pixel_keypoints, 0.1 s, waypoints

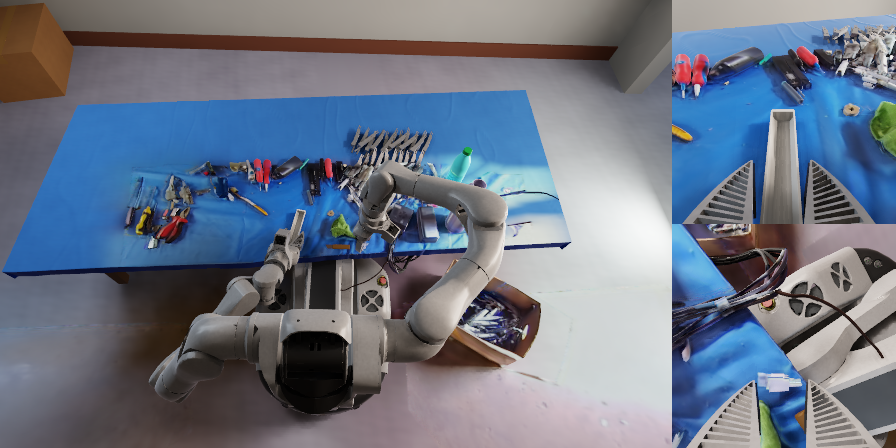R 96 70 1381, -7 45 89, -54 73 -41, 48. L -151 35 1406, 15 -42 89, 98 19 -8, 50. Camera 1279, 2 -48 -88

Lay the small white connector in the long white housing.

R531511509532521510521546507 L447536479468515480446509481
